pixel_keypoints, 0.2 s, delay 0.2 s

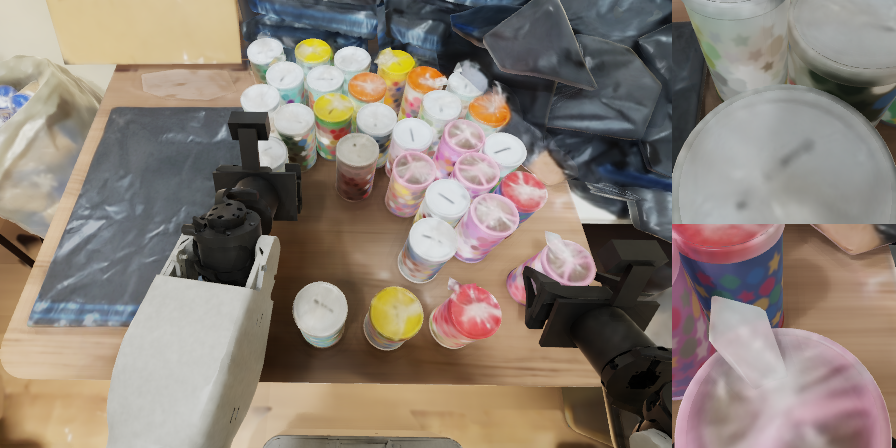R 282 66 453, 2 -49 87, 100 2 -1, 61. L -100 -75 525, 1 -47 88, 100 1 -1, 62. Camera 502, 1 -44 -90

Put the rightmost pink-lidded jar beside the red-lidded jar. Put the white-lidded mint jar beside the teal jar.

R778686501700575500731576501 L416474499447423499420422498
